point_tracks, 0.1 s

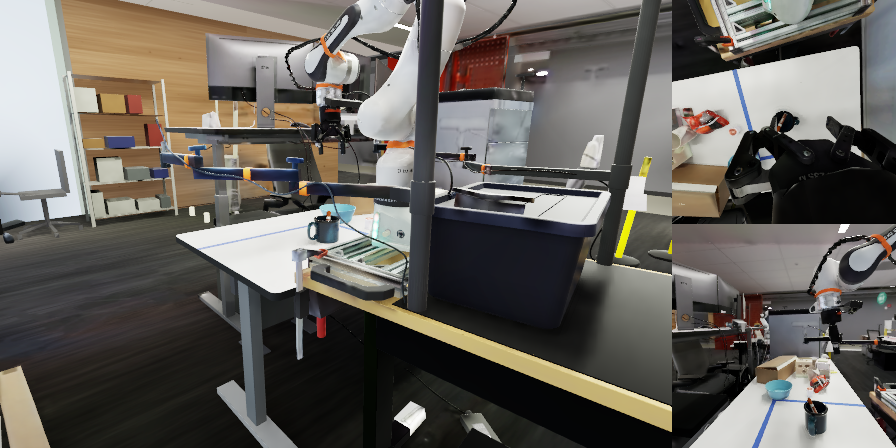R -12 -244 1295, 6 99 12, -85 12 -52, 88. Camera 430, 0 -97 -25
0: (330.3, 119.8, 1.281)
1: (345.3, 154.4, 1.323)
2: (319.3, 154.9, 1.267)

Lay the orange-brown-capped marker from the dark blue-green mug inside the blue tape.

0: (329.9, 130.4, 1.314)
1: (345.0, 163.7, 1.355)
2: (317.8, 165.1, 1.313)
